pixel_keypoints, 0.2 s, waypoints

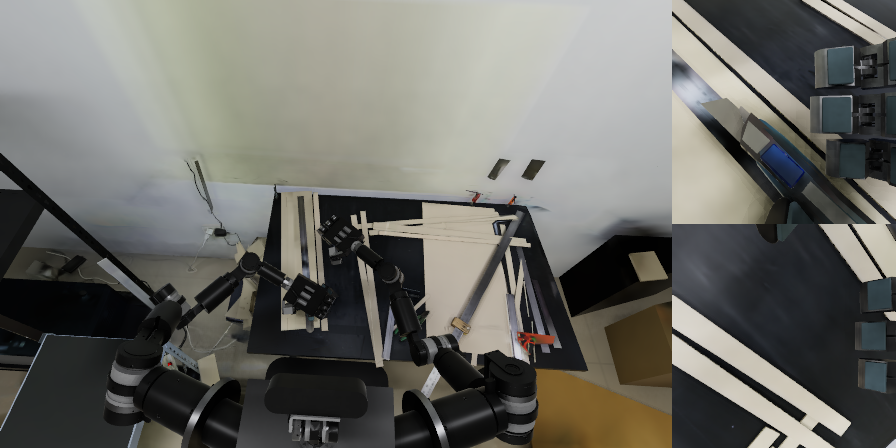R 2 111 1431, 21 54 81, 7 82 -57, 74, tips -111 -53 139, -128 -135 134, -105 -158 138, -81 -176 131. L -94 302 1358, -7 5 100, 99 -11 8, 23, tips -110 66 131, -103 105 126, -71 114 124, -49 133 118. Camera 1340, 2 -54 -84

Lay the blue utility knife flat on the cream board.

R493522496499531494500558499t500500500i500500500m500500500r500499500 L470628499474618499466619499t500500500i500500500m500500500r500500500
